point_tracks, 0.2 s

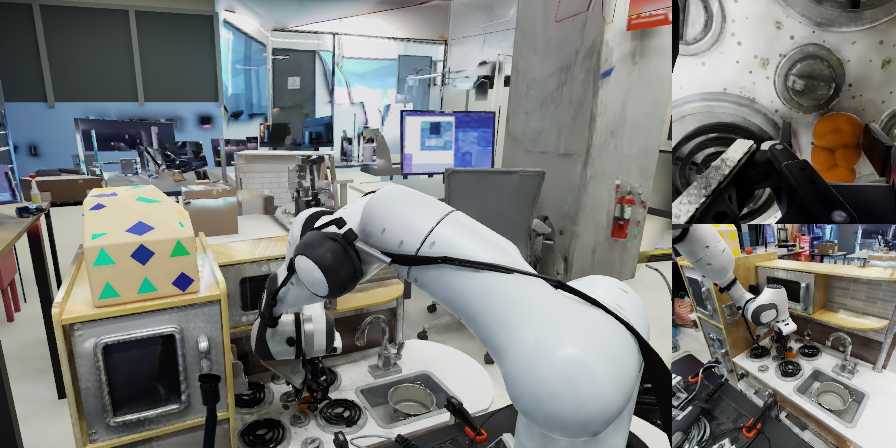R -78 465 1180, -3 94 35, -76 -24 60, 56. Camera 787, 0 -96 -26
0: (306.2, 364.5, 1.139)
1: (316.9, 410.0, 1.157)
2: (295.6, 395.9, 1.203)

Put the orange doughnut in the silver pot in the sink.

0: (301.9, 366.7, 1.150)
1: (313.0, 411.5, 1.169)
2: (292.0, 397.8, 1.215)
